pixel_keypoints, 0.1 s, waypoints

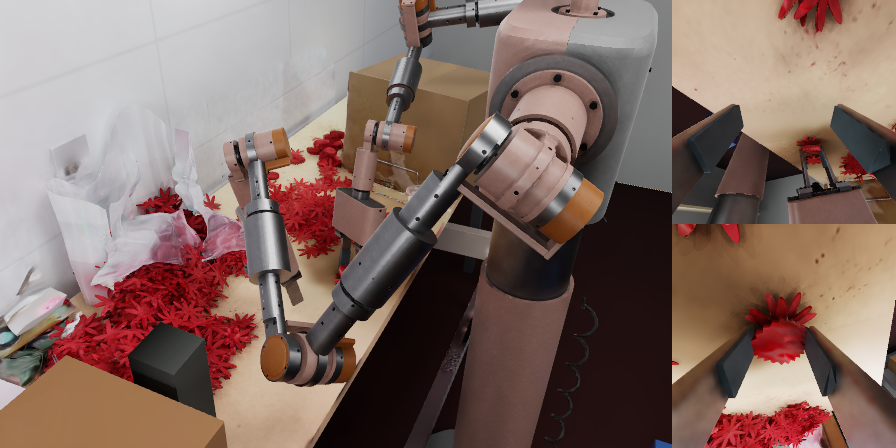R 29 93 1251, -13 94 32, 50 34 -80, 41. L -93 114 1095, 23 76 61, -49 -46 74, 78. Camera 775, 0 -85 -53

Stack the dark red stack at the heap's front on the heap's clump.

R522487499505556504522577496 L431520500440570502463614498
